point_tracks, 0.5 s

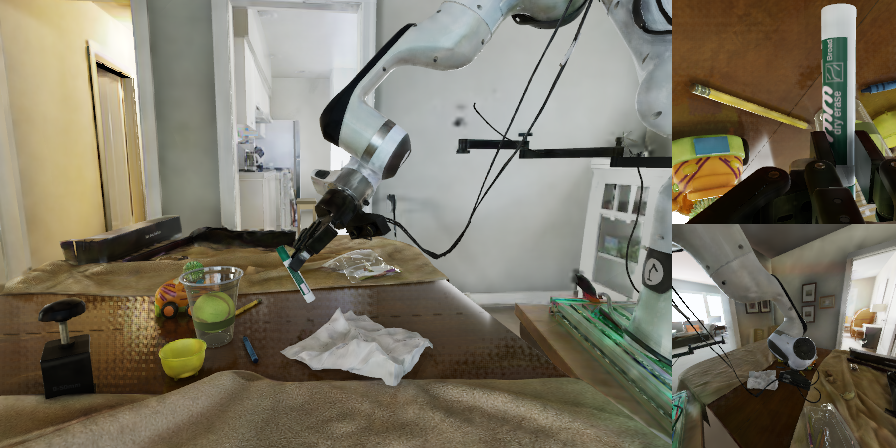R -79 75 698, -56 75 -36, 45 -9 -89, 18. Camera 282, 0 -99 -17
0: (330.2, 216.8, 0.742)
1: (291.1, 263.6, 0.715)
2: (298.0, 263.6, 0.681)

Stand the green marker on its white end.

0: (337.1, 229.3, 0.762)
1: (293.0, 261.3, 0.699)
2: (302.6, 263.0, 0.680)
